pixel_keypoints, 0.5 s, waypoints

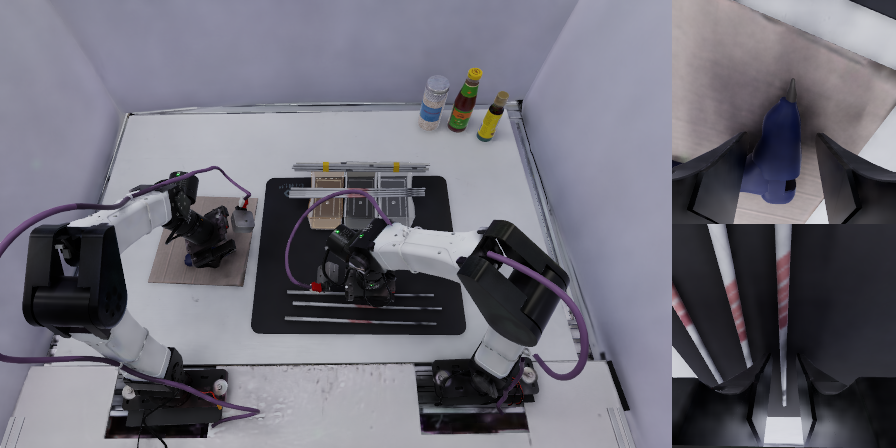R 107 152 871, 4 49 87, 3 -87 48, 19. L -282 67 923, 35 37 86, 33 81 -49, 53. Camera 857, -2 -48 -88

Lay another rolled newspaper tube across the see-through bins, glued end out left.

R553572500549615500548590500 L346515502384563502377519504
